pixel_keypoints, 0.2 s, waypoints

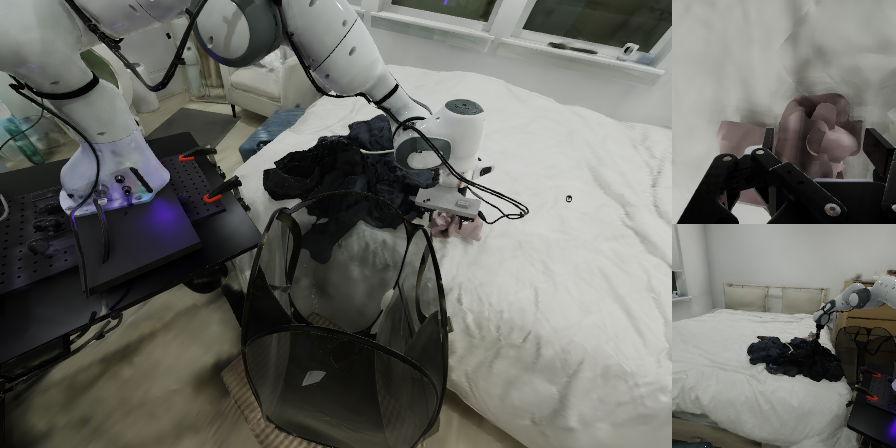R 318 -2 741, 21 65 73, -84 -26 47, 77. Camera 638, 9 -67 -74

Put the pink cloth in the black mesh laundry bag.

R612456504624507506593496501
